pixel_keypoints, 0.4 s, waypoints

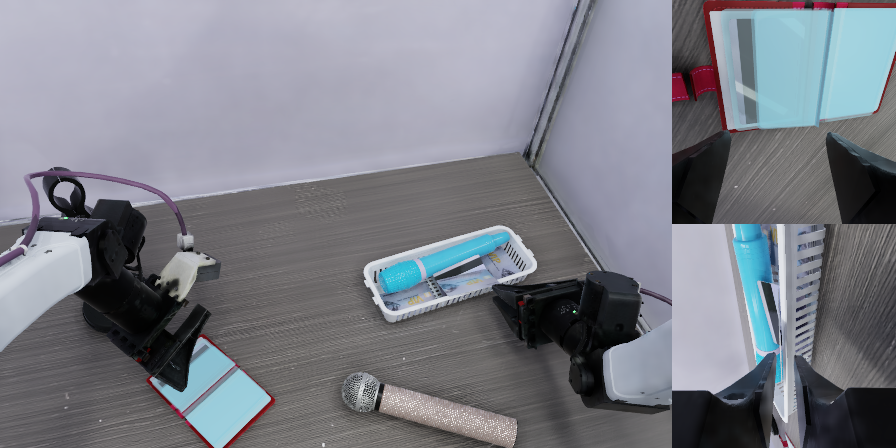R 253 106 836, -19 -33 93, 15 92 35, 13. L -230 192 757, 38 58 72, 74 28 -62, 73. Camera 741, 1 -68 -73

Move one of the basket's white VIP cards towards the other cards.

R703653524660580519661605518 L274651500353735498313688502
